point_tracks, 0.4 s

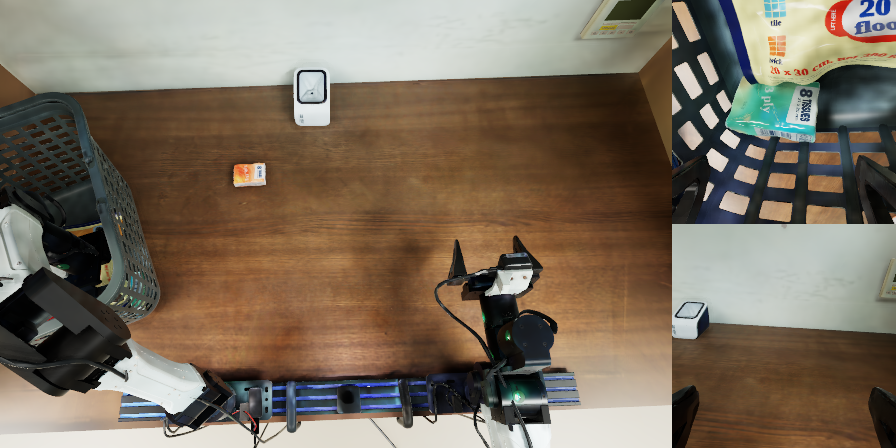R 264 37 723, -3 -91 41, 100 -6 -5, 95. L -417 100 788, 23 45 86, -23 -84 50, 88. Camera 895, -1 -35 -94
0: (499.7, 313.4, 0.674)
1: (453.2, 246.5, 0.726)
2: (520.0, 243.1, 0.720)
10: (68.0, 251.5, 0.684)
11: (118.7, 251.6, 0.815)
12: (116.7, 302.4, 0.761)

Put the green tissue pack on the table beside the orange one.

0: (499.7, 313.4, 0.674)
1: (453.3, 246.5, 0.725)
2: (520.1, 243.1, 0.720)
10: (72.3, 251.3, 0.698)
11: (122.7, 253.7, 0.828)
12: (119.7, 303.1, 0.770)
